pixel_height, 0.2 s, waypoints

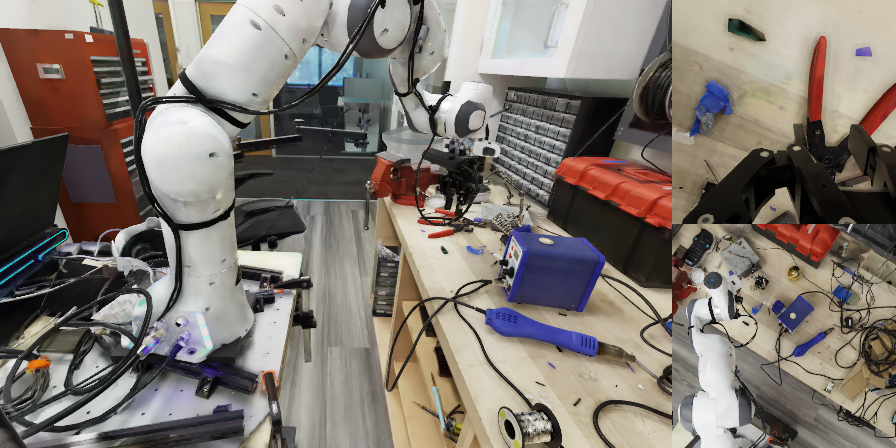R 360 377 890, 0 100 0, -40 0 92, 40. Camera 465, 1 44 90, 100 -3 0

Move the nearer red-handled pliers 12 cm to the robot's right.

R452214071500500500501
